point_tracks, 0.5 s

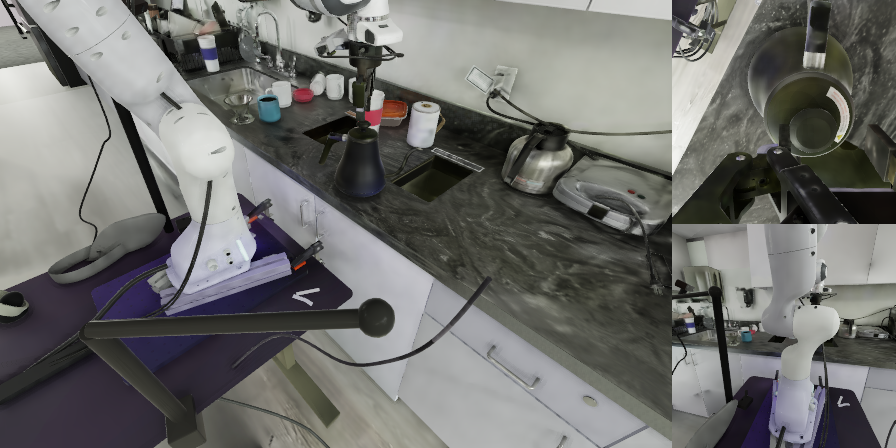R 70 -285 822, 1 75 67, 29 -64 71, 57. Camera 549, 0 -75 -67
0: (365.5, 61.8, 0.742)
1: (359.6, 118.7, 0.795)
2: (366.7, 106.9, 0.849)

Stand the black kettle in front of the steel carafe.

0: (345.0, 68.6, 0.763)
1: (340.7, 122.6, 0.820)
2: (348.9, 112.9, 0.865)
